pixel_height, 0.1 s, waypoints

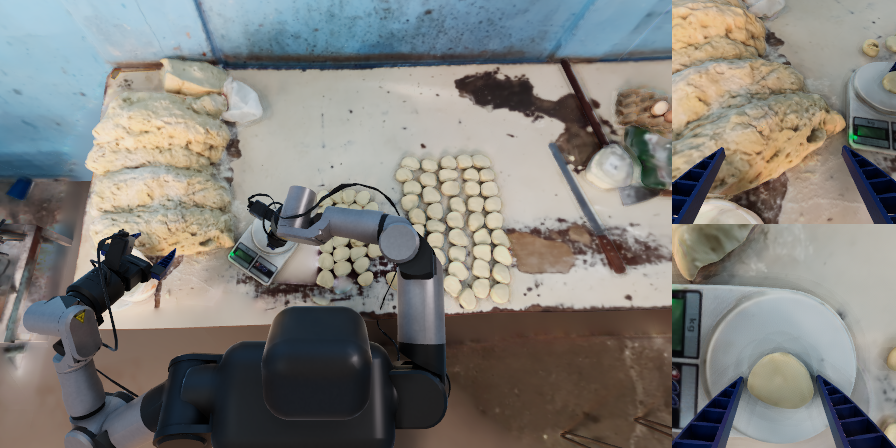R -155 1092 348, -29 94 17, 50 -1 87, 66. L -456 958 269, 30 60 74, 92 1 -39, 102. Camera 1144, 1 95 33, 100 -2 0

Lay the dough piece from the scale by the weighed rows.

R279233052499500500491
